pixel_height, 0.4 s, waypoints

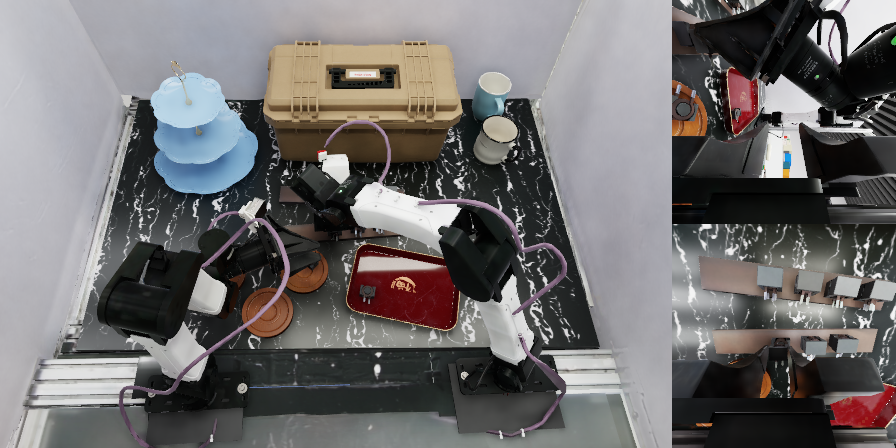R -5 889 510, -4 82 57, 100 -2 9, 31. L -47 806 397, 91 1 41, 0 -100 3, 49. Camera 946, 0 87 49, 100 0 0

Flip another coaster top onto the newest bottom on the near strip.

R334218057501503502489 L312249141500500500501
